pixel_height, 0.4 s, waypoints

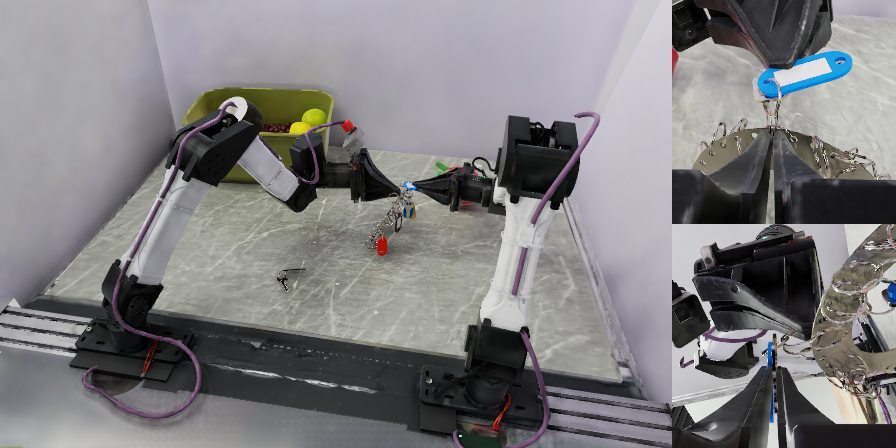R 177 550 822, -89 9 45, -3 97 -25, 4. L 125 567 829, 98 -10 -14, -15 -2 -99, 3. Camera 705, 0 62 78, 100 0 0

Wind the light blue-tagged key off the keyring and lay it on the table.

R421186151478505511496 L392189136500499501498
